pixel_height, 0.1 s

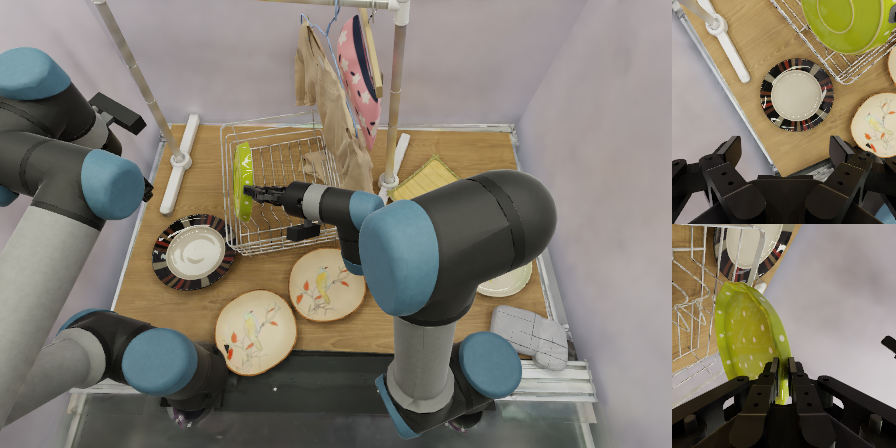R -194 731 478, -88 30 38, -47 -72 -51, 8. L -407 624 422, -5 100 8, 85 9 -51, 85. Camera 981, -1 88 47, 100 1 0

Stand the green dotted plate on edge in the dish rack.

R257193239499500501492 L129185358
